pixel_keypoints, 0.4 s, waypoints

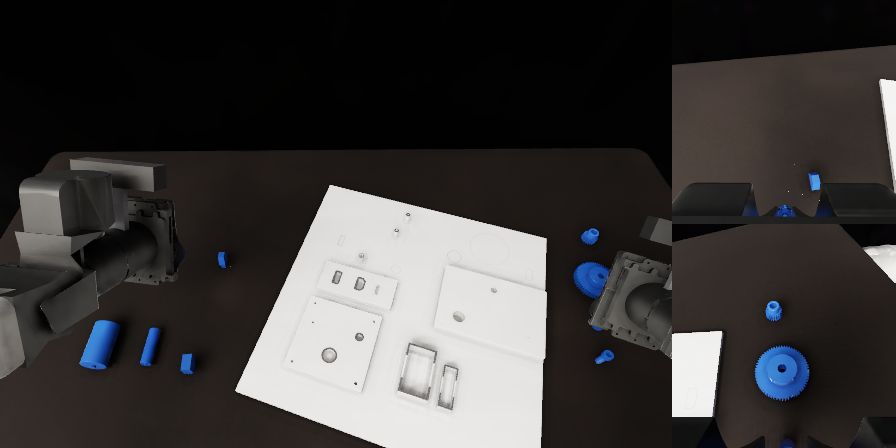R 381 127 555, 27 -12 95, 93 30 -23, 36. L -227 44 558, 11 -25 96, 99 10 -9, 11. Camera 559, -1 -59 -80

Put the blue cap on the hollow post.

R810698503750634502789654504 L336590487396537482383532483
